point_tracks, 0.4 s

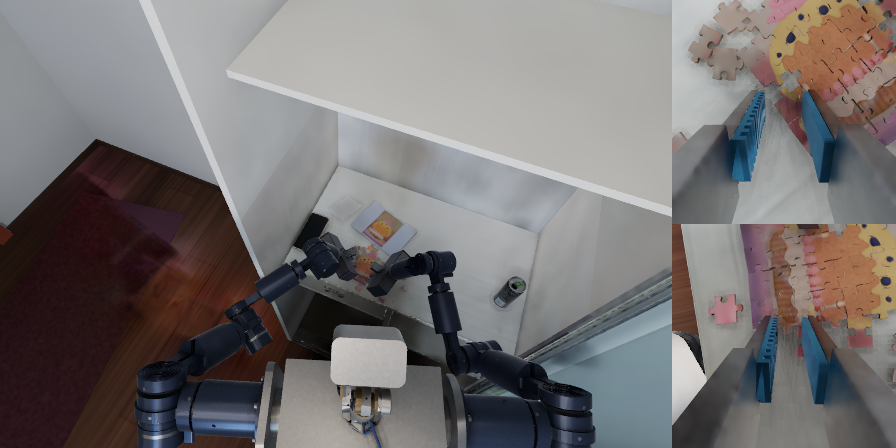R 124 193 1402, -40 26 88, 59 -66 47, 15. L 59 138 1441, 42 24 88, 44 79 -43, 22. Camera 1326, -1 -51 -86
0: (389.1, 273.6, 1.297)
1: (368.6, 282.3, 1.394)
2: (374.1, 275.1, 1.410)
10: (338.5, 256.8, 1.336)
11: (354.9, 267.1, 1.432)
12: (349.6, 257.4, 1.450)

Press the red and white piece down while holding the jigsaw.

0: (388.7, 274.1, 1.299)
1: (368.2, 282.7, 1.396)
2: (373.7, 275.5, 1.413)
10: (338.5, 256.8, 1.336)
11: (354.8, 266.9, 1.432)
12: (349.7, 257.6, 1.450)
